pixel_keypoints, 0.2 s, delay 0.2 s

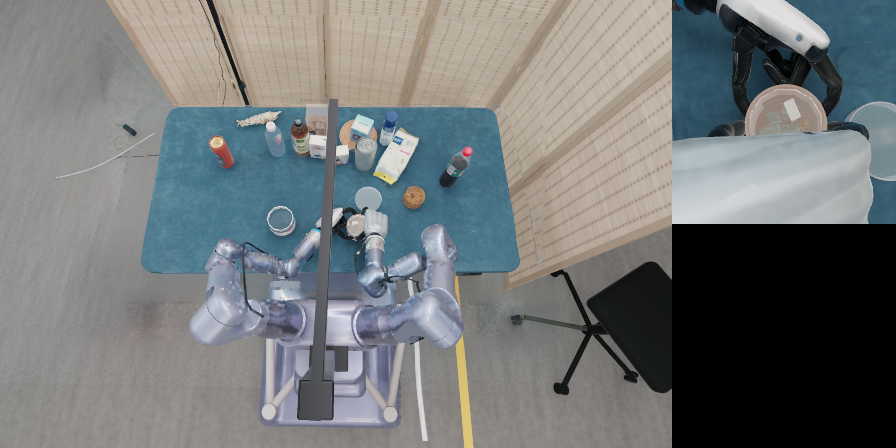R 88 9 1213, -56 13 82, 23 -93 30, 83, tips -15 81 130, -23 150 139, -27 79 86, -39 82 70, -56 79 65. L 64 11 1240, 90 32 29, 23 -92 31, 77, tips 12 84 128, 27 149 139, 30 80 88, 41 82 68, 57 79 64. Camera 1213, 0 -31 -95

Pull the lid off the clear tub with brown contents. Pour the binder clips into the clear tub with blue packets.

R548495488522519491527485488t500499500 L488489499520490497515519502i500500500
